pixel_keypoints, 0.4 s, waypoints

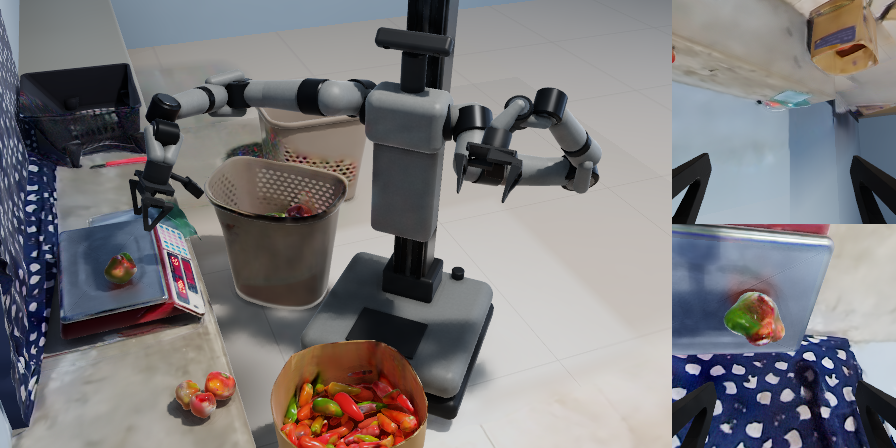R -421 -13 1552, -34 90 26, 46 40 -80, 88. L 295 -64 1438, -31 92 -22, 91 22 -35, 89. Base. Camera 1594, 0 -83 -56

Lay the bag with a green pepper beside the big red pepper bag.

R308421519290479523299510520 B500500499
